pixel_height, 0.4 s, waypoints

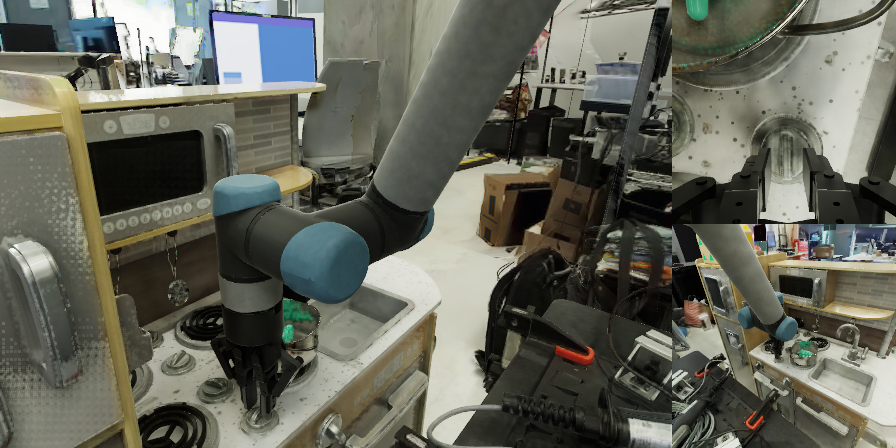R -96 435 476, 1 100 -1, 90 -1 -44, 21. Camera 478, 1 36 93, 100 -2 0

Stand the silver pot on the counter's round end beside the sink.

R262356104500500500501
